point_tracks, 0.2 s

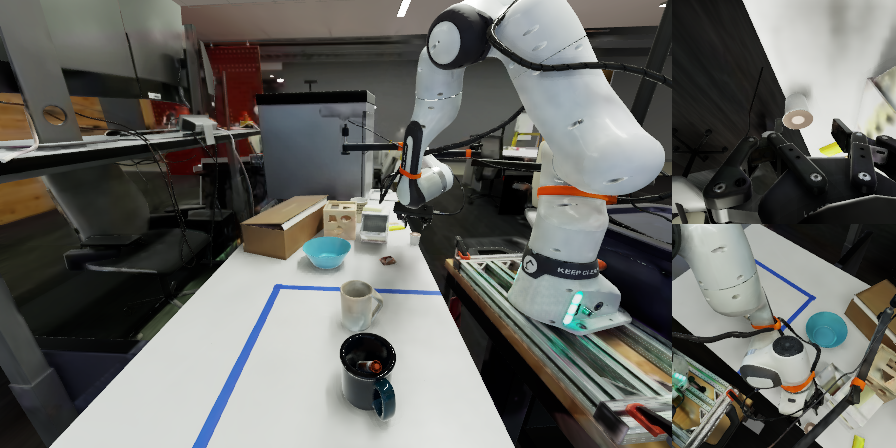R 315 11 1080, 18 72 67, -91 -15 39, 61. Camera 496, -1 -93 -36
0: (414.6, 203.8, 0.999)
1: (424.4, 228.2, 1.064)
2: (403.9, 225.2, 1.096)

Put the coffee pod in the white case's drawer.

0: (415.2, 203.7, 1.016)
1: (424.5, 228.5, 1.079)
2: (403.9, 225.7, 1.109)
